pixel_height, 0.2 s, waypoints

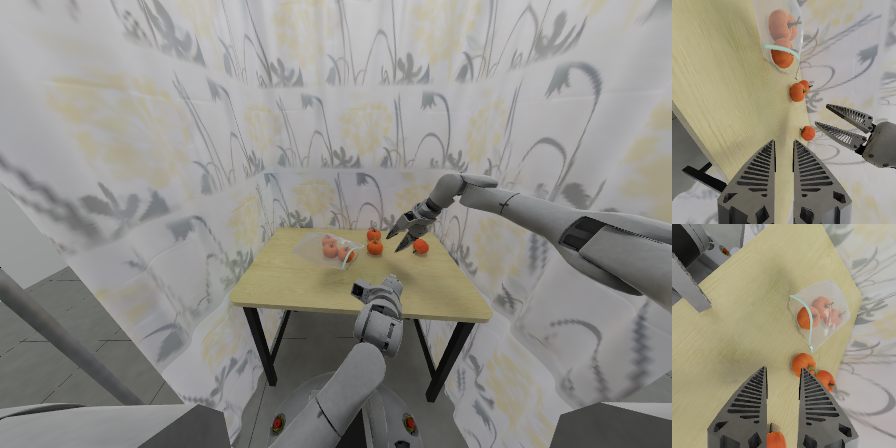R 245 447 678, -33 87 37, -40 -48 78, 58. L 197 503 509, 36 44 82, 27 -89 36, 31. Base. Camera 593, 0 46 89, 100 1 0

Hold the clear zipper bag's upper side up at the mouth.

R393244145499501500501 L391282090500500501501 B520504499
